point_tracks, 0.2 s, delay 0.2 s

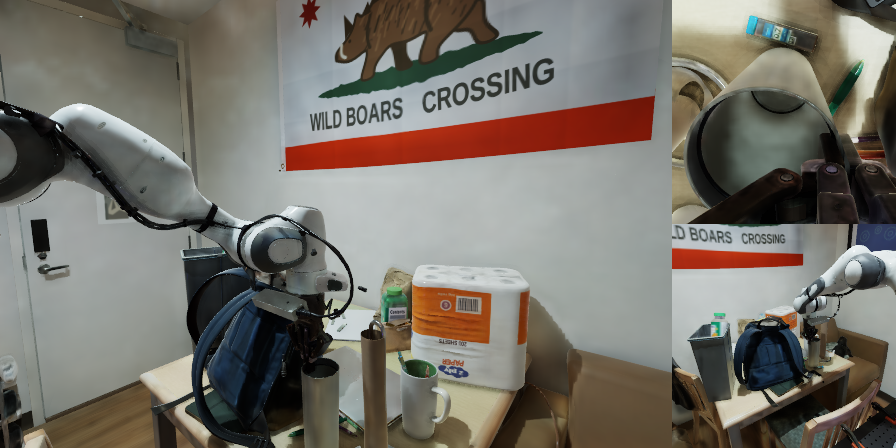R -59 310 705, 2 100 7, -71 -4 70, 4. Camera 567, -2 -99 -11
0: (307.6, 312.3, 0.697)
1: (312.7, 368.1, 0.697)
2: (305.4, 364.3, 0.714)

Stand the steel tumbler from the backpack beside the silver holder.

0: (310.4, 314.8, 0.702)
1: (316.3, 369.7, 0.704)
2: (309.2, 365.9, 0.721)
